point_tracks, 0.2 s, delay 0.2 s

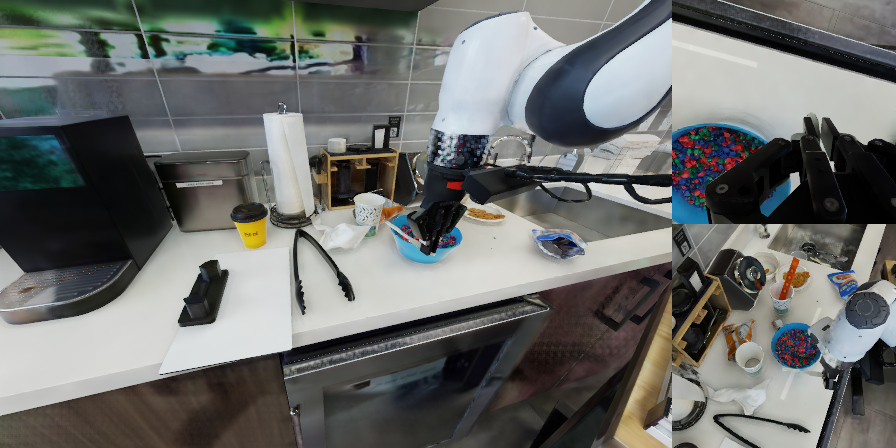R 184 46 456, -2 87 50, -88 22 -41, 13. Camera 370, 0 -87 -49
0: (444.4, 190.2, 0.396)
1: (434.9, 245.1, 0.463)
2: (422.7, 249.5, 0.449)

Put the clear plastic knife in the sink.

0: (448.8, 187.6, 0.394)
1: (437.7, 244.5, 0.456)
2: (430.6, 247.2, 0.448)
